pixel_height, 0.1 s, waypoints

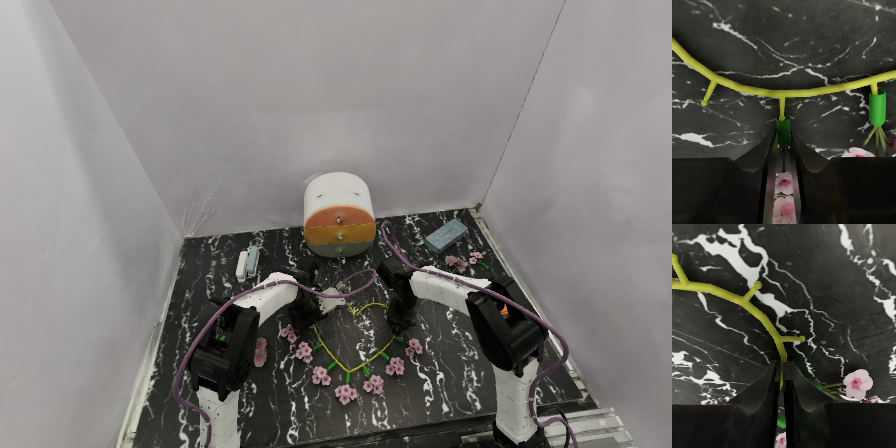R 153 875 426, 5 99 13, 92 1 -40, 5. L -118 869 429, 20 98 5, 33 -2 -94, 9. Camera 892, -2 72 70, 100 3 0

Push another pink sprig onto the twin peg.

R387332011496494512495 L313321033505503490491
